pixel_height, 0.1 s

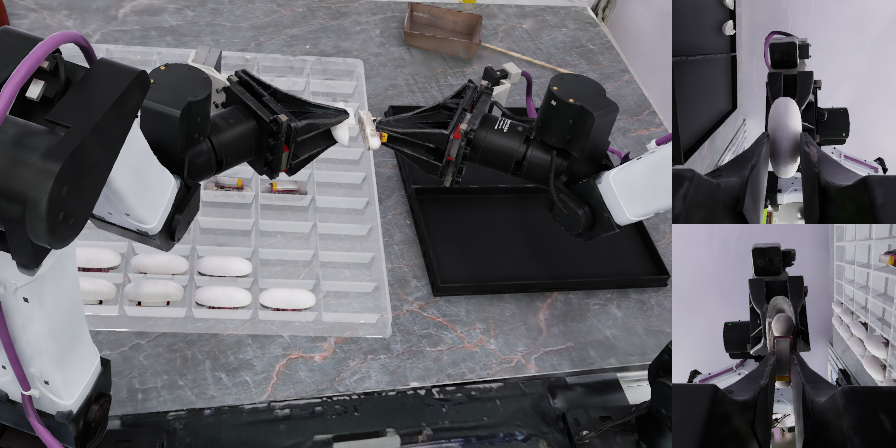R 143 540 582, -92 9 39, 5 99 -9, 13. L 81 541 582, 75 6 66, 2 -100 6, 22. Camera 713, 12 77 63, 99 -16 0

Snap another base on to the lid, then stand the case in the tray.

R395118183508508505487 L342116182505501498478
